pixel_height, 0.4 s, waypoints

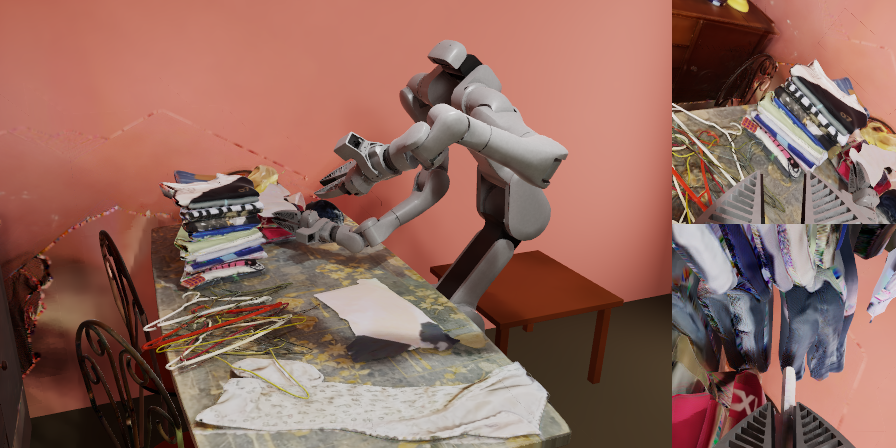R -210 764 2166, -85 -6 53, 3 -100 -7, 14. L -32 464 1528, -64 46 62, 35 -54 76, 29. Camera 888, 0 34 94, 100 0 0

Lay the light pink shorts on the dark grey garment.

R277217121499501500522 L323188424500500500501
